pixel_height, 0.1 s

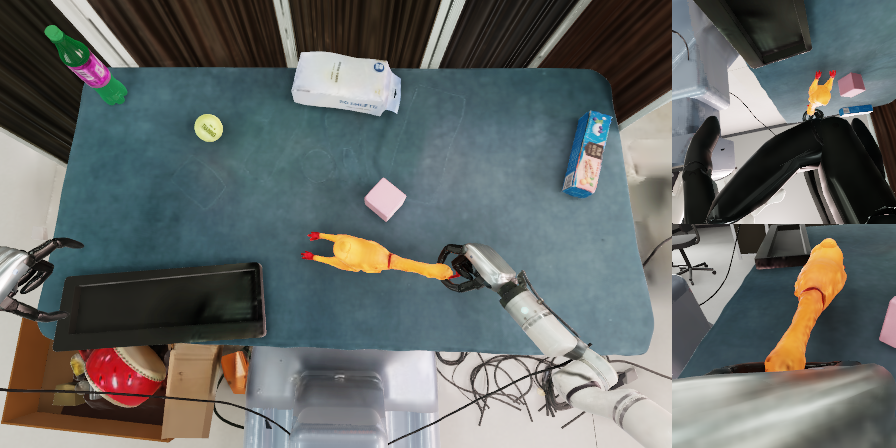R 210 831 101, -90 41 -14, -11 8 99, 24, tips -15 96 115, -31 119 140, -31 76 88, -43 82 70, -59 83 59. L -457 632 66, 76 65 -3, 18 -16 97, 104, tips 31 65 137, 45 159 139, 41 79 87, 54 82 72, 65 80 56. Camera 899, -2 97 25, 100 2 0

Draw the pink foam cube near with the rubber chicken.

R437275056500497499476t500500501i500500500
